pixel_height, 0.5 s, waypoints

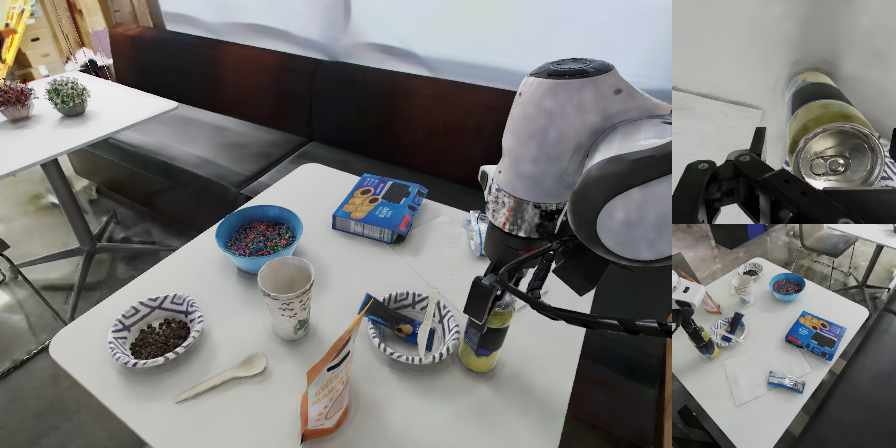R 221 467 402, 1 100 0, -70 1 -71, 88. Camera 584, -1 61 80, 100 1 0

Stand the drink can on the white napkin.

R492313111499501500437
